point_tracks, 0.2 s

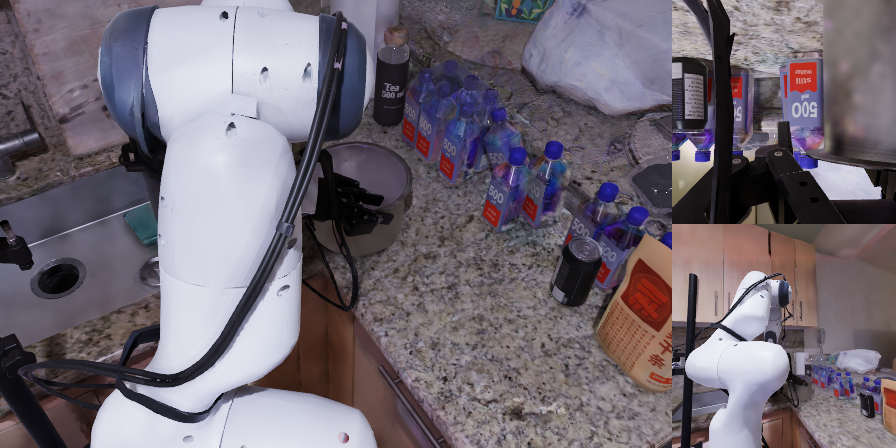R 79 -26 1120, 86 11 50, -30 -69 66, 44. Camera 921, 0 -69 -72
0: (321.5, 200.5, 1.060)
1: (387.5, 221.7, 1.099)
2: (374.9, 197.2, 1.141)

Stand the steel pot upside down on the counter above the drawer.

0: (324.3, 202.3, 1.062)
1: (389.9, 223.7, 1.101)
2: (377.4, 199.3, 1.143)
